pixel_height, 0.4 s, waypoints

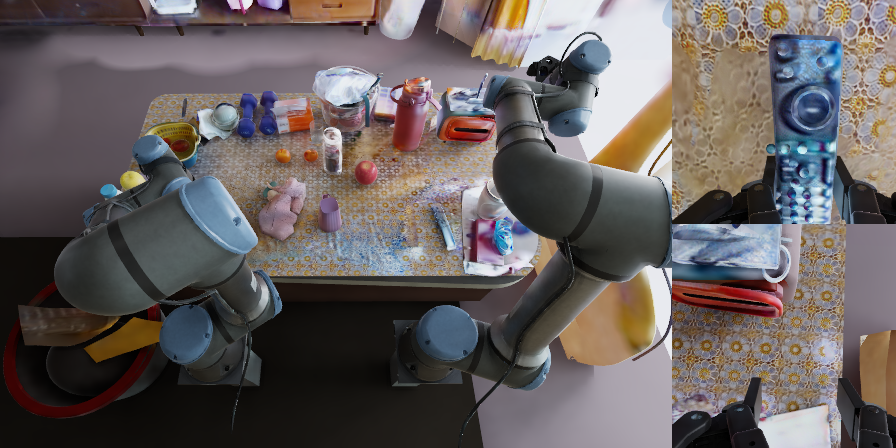R 537 809 785, -1 95 32, 100 -1 4, 54. L -382 955 557, 14 99 0, 2 0 100, 38. Camera 1019, 0 87 49, 100 0 0

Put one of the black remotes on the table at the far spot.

R521123210500500500501 L206220054500497500463
